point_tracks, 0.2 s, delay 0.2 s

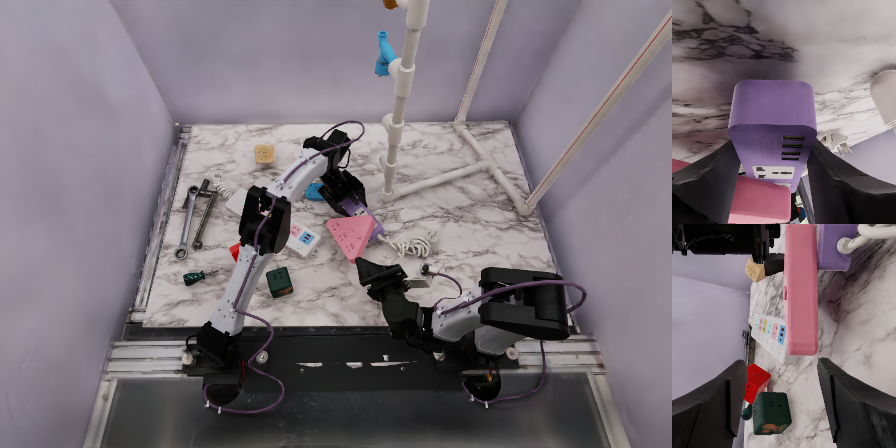R 79 104 920, -21 -78 59, 42 47 77, 58. L 56 -44 1078, 40 51 76, 77 -64 3, 50. Camera 952, 0 -50 -87
0: (381.2, 310.0, 0.849)
1: (361.9, 259.6, 0.890)
2: (373.0, 271.5, 0.950)
10: (338.8, 184.3, 0.987)
11: (364.4, 201.2, 1.079)
12: (345.9, 216.6, 1.077)

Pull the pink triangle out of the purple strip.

0: (381.2, 310.0, 0.849)
1: (361.9, 259.4, 0.890)
2: (373.1, 271.5, 0.950)
10: (338.5, 184.5, 0.985)
11: (359.6, 206.7, 1.073)
12: (352.3, 212.9, 1.073)
